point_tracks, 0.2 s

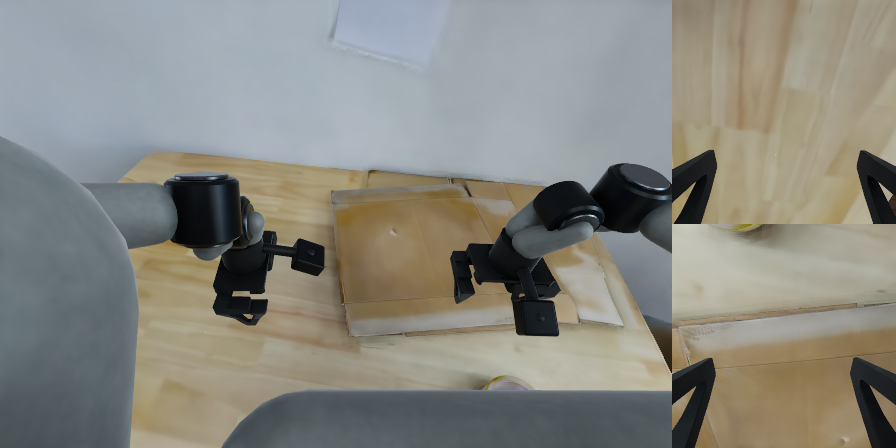R 240 117 528, -3 71 70, -100 -4 -1, 89. L -127 109 520, -2 71 71, 2 71 -71, 89. Base. Camera 611, 1 -69 -72
0: (518.7, 247.5, 0.444)
1: (521.1, 298.5, 0.529)
2: (452.8, 296.1, 0.527)
10: (240.9, 242.7, 0.435)
11: (249.2, 326.0, 0.481)
12: (260.2, 265.9, 0.559)
base: (0.000, 0.000, 0.000)

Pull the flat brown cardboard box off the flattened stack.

base: (0.008, -0.005, 0.007)
